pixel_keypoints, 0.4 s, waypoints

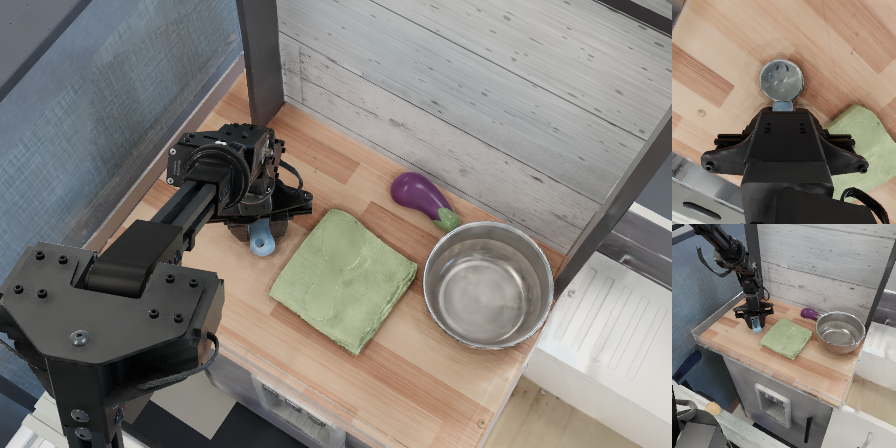R -72 1 824, 0 38 92, 99 -11 4, 21. Camera 778, 0 -39 -92

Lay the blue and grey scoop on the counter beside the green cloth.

R410398472412490475434486474
